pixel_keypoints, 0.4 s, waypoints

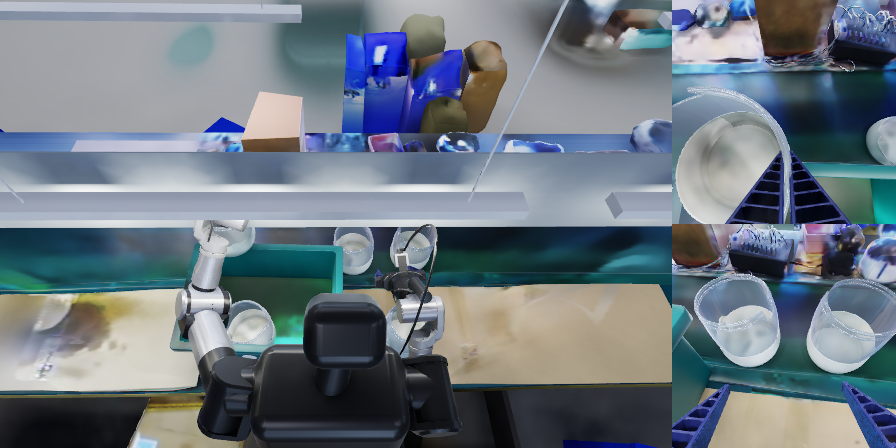R 197 154 1325, -14 -34 93, 99 -13 10, 103. L -294 -43 1273, -2 -10 99, 100 -3 1, 7. Camera 1416, 2 -57 -82

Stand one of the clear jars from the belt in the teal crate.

L397511466409503469404504469
